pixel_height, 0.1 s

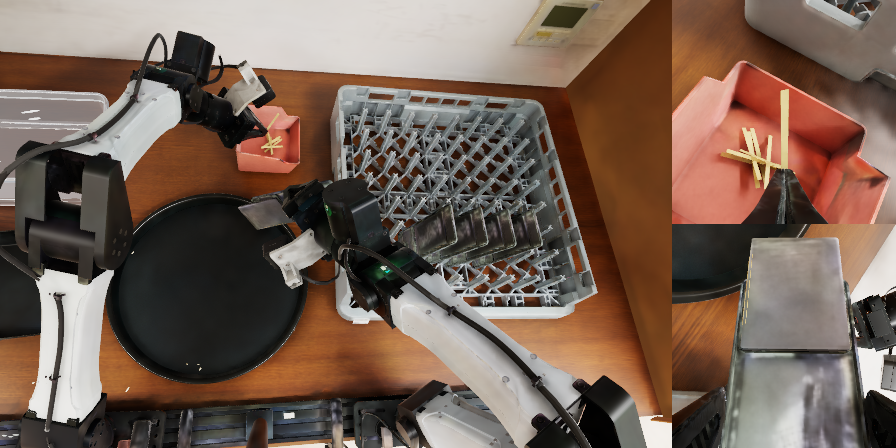R 33 601 286, -43 62 65, -56 -75 35, 73. L -50 672 482, 69 69 24, 47 -18 -86, 1. Camera 760, 14 91 39, 99 -15 0

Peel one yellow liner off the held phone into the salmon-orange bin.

R302208158500500500481 L259130087497498496499
